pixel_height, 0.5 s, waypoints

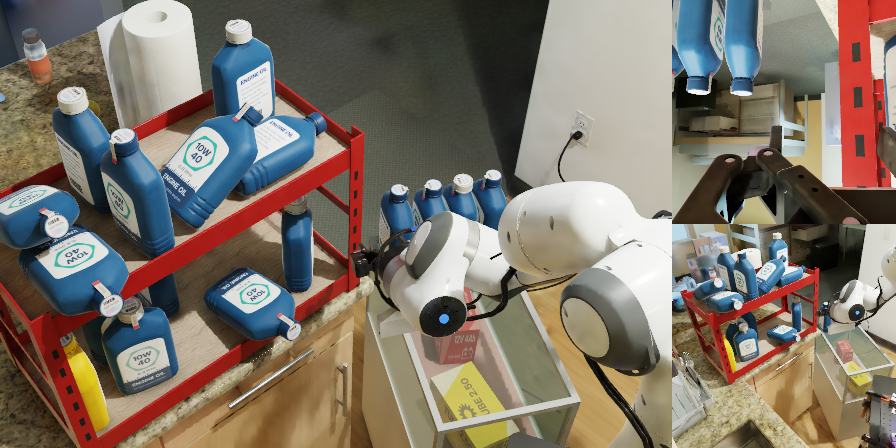R 82 1142 1053, -21 48 85, -97 0 -24, 71. Camera 1315, 0 72 70, 100 0 0

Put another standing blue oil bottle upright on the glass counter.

R279281212509462506499
